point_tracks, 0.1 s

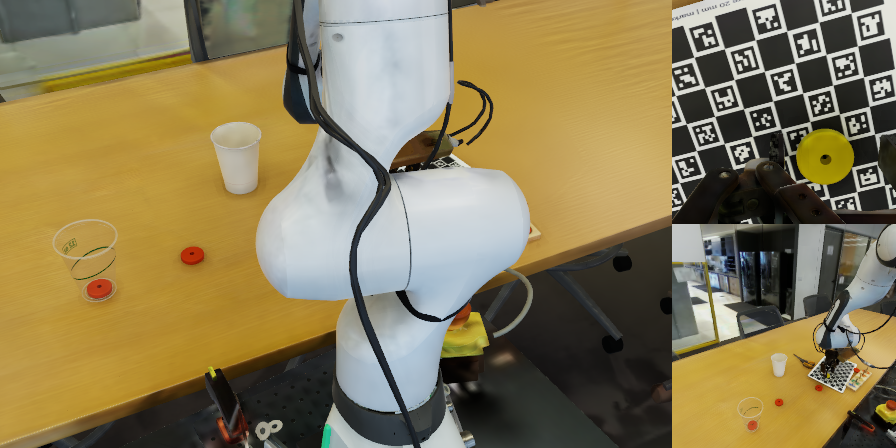R 72 -26 1309, 2 79 62, -93 24 -27, 62. Camera 832, -1 -78 -62
0: (379.5, 148.4, 1.235)
1: (400.2, 202.9, 1.320)
2: (356.0, 214.0, 1.298)

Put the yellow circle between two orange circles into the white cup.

0: (378.9, 150.6, 1.250)
1: (398.9, 204.3, 1.336)
2: (355.2, 215.2, 1.313)
